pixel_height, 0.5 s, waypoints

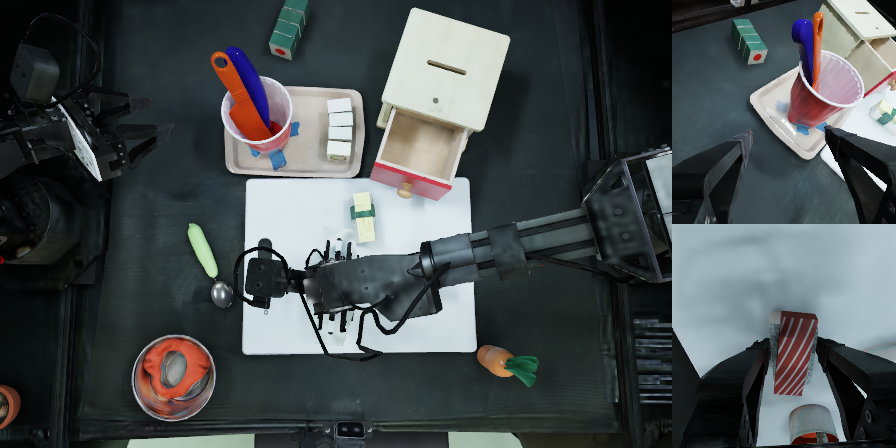R 3 683 -1, -2 100 0, 11 0 99, 36. L -244 578 227, 76 44 48, 64 -35 -68, 60. Camera 713, 0 99 14, 100 0 0

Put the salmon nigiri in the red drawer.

R344279070498512501484 L155115135500500500500
